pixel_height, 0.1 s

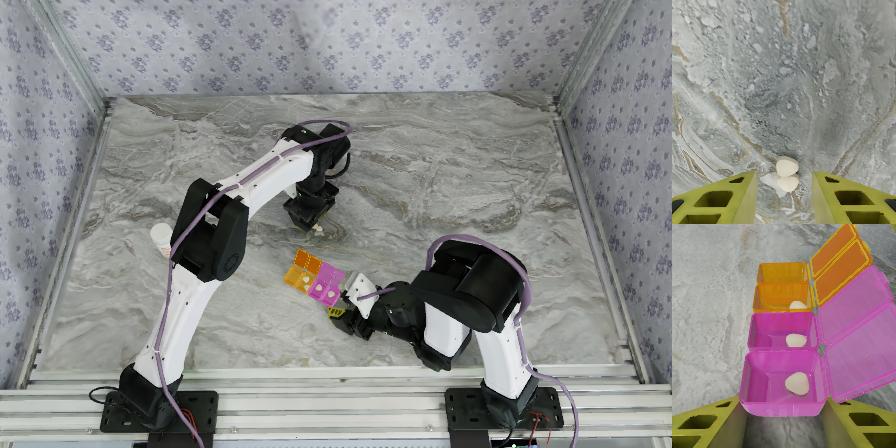R -4 951 370, -79 42 45, 49 0 87, 38. L -57 935 548, -1 100 -2, 63 2 78, 25. Camera 963, -1 87 50, 100 1 0

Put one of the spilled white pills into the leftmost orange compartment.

R338302011500500500462 L314223017500500500501
